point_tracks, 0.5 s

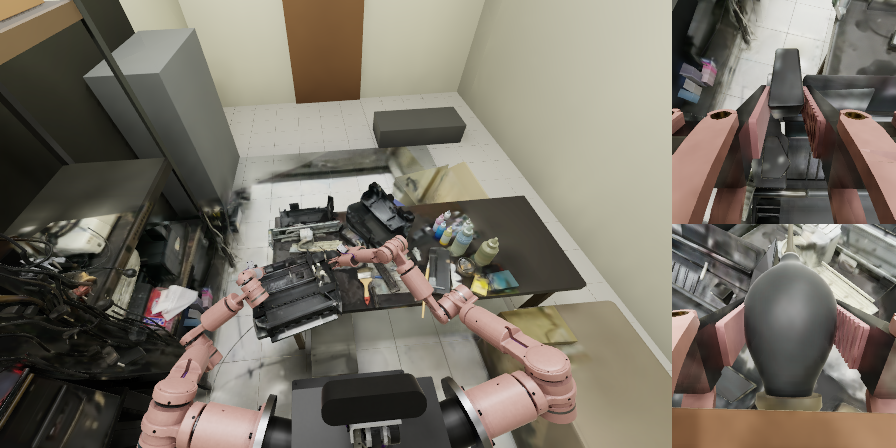R -14 140 1172, -51 12 85, 65 -59 48, 49. L -345 211 1197, -17 12 98, 94 -28 20, 23. Camera 1150, -2 -64 -77
0: (348.4, 256.6, 1.070)
1: (327.4, 262.5, 1.156)
2: (338.1, 251.8, 1.189)
10: (252.9, 274.5, 1.079)
11: (261.3, 271.2, 1.201)
12: (251.3, 274.4, 1.193)

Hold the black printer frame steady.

0: (362.0, 253.0, 1.154)
1: (342.8, 257.7, 1.246)
2: (352.6, 249.4, 1.274)
10: (252.9, 274.5, 1.079)
11: (260.7, 271.4, 1.200)
12: (252.0, 274.2, 1.193)
